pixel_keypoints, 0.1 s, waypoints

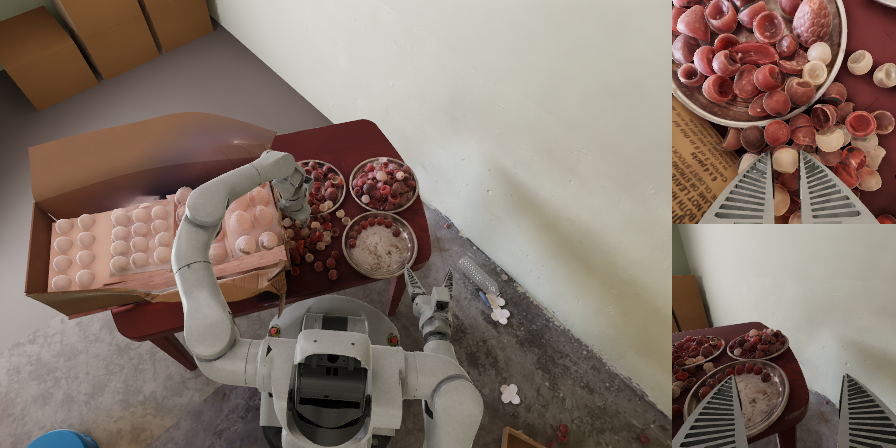R 276 138 1228, 8 -63 77, 100 9 -2, 119. L -132 -5 1476, 0 38 93, 88 45 -18, 30. Camera 1328, 2 -50 -87

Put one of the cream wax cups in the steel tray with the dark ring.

L462475496469500497460492496
